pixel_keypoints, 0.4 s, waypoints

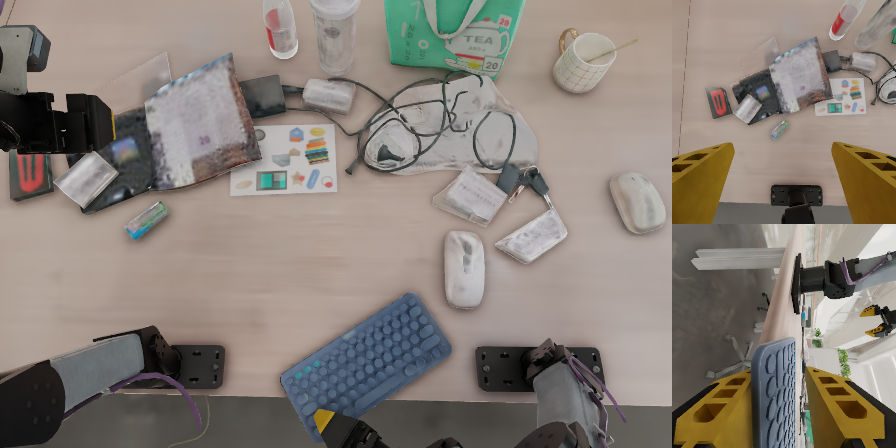R -19 310 672, -80 -45 41, -15 -50 -85, 39. L -336 -120 517, 2 -17 99, 100 -1 -2, 93. Camera 752, -2 -32 -95

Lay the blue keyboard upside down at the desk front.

R554863481489792459488790508 L146342500
